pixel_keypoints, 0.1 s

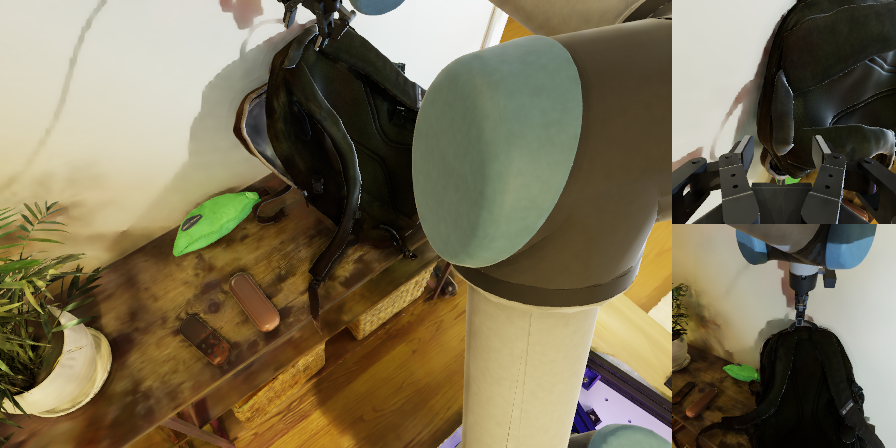R -52 -329 798, -27 30 91, 81 58 5, 53. Camera 1226, 0 -49 -87

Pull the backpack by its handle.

R487139516450194513487235514
